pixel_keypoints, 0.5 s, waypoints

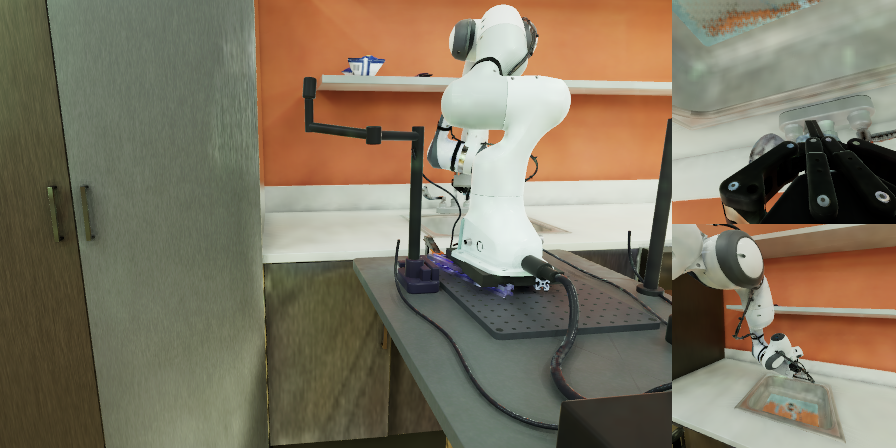R 499 -105 1735, 13 64 76, -98 -4 20, 0. Camera 350, 0 -98 -22

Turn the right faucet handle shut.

R649425518650458516644458516
